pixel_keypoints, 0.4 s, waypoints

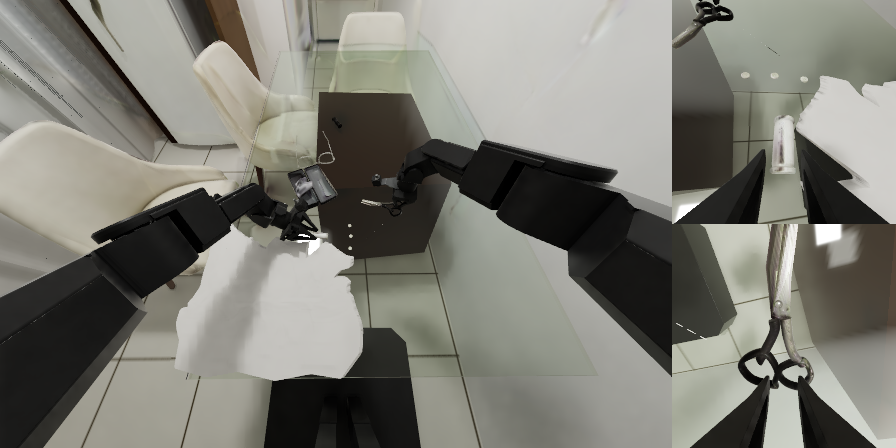R 213 -72 714, -1 50 87, 21 -85 49, 25. L -71 30 666, 82 41 39, -9 77 -63, 31. Base. Camera 609, 0 -51 -86

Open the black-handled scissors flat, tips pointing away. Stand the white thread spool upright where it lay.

R573432501562478496563459504 L446490499478526494482503503 B500500500
